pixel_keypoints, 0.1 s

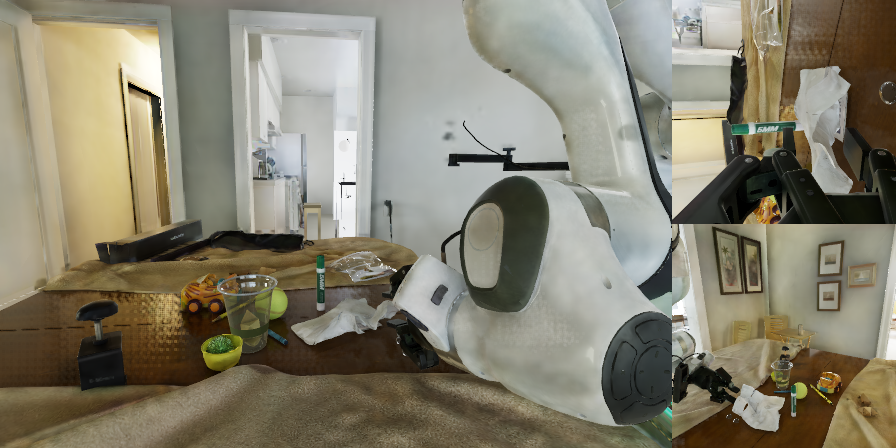R 91 135 519, -27 14 95, 14 98 -10, 42. Camera 294, 0 -99 -16

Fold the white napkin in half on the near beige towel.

R596654497552600496557658503
